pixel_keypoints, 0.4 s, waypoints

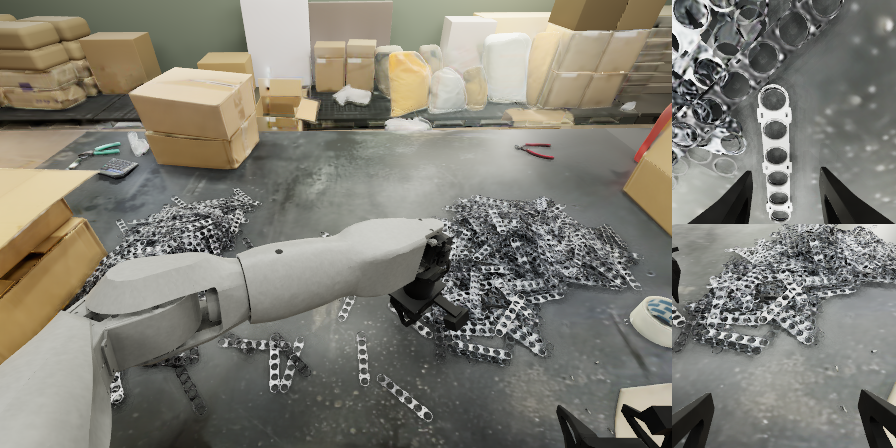R 371 272 473, 2 -31 95, 100 -1 -2, 89. L 161 196 710, 0 77 64, -75 42 -50, 41. Base. Camera 637, -1 -77 -64

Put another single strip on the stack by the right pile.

R838893500721784500795784500 L568586432546652446575635433 B500500499
